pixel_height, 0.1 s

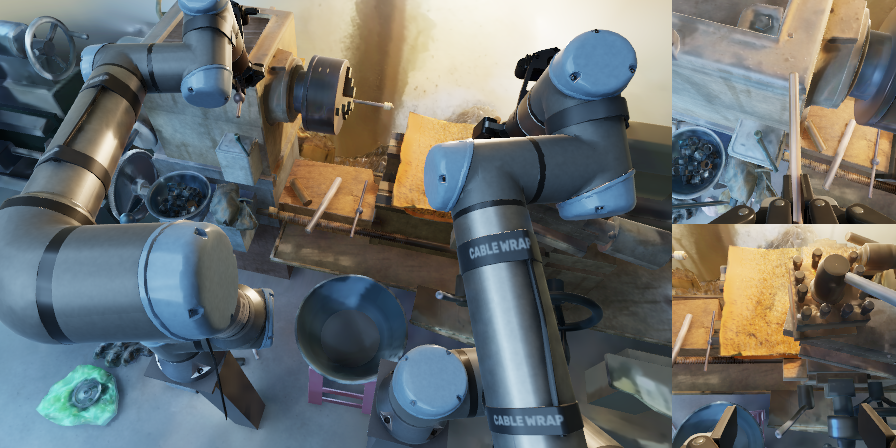R 312 539 526, 13 88 45, 97 -2 -24, 88. L -213 608 782, -3 90 43, 100 0 5, 9. Camera 960, 0 83 56, 100 0 0

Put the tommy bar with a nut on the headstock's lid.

L212051396500482500491
